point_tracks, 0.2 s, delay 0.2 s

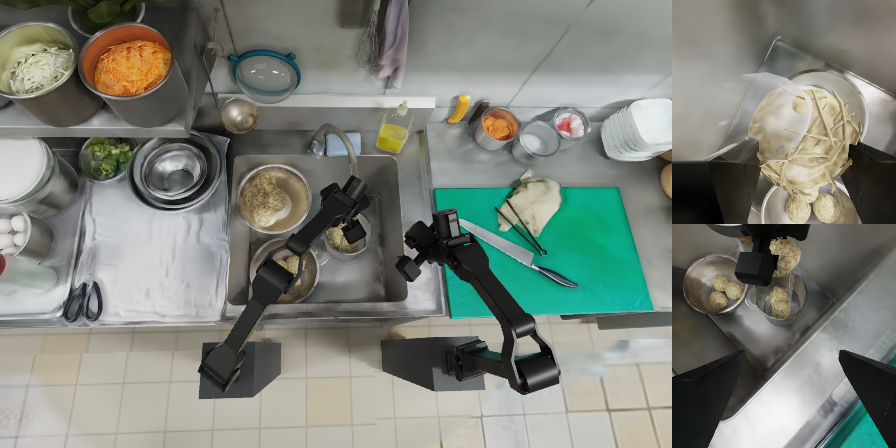R 207 63 1061, -39 -3 92, 68 -68 26, 86. L 29 -28 1226, 12 4 99, 50 86 -9, 52. Camera 1403, 5 -30 -95
0: (438.3, 251.3, 0.950)
1: (398.5, 260.4, 1.047)
2: (422.8, 233.8, 1.075)
10: (341.1, 212.5, 1.107)
11: (350.7, 224.9, 1.223)
12: (339.4, 205.4, 1.230)

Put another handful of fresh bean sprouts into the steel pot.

0: (438.2, 251.3, 0.951)
1: (398.4, 260.6, 1.047)
2: (422.7, 233.9, 1.075)
10: (347.4, 220.5, 1.193)
11: (355.8, 231.9, 1.308)
12: (345.8, 214.0, 1.316)
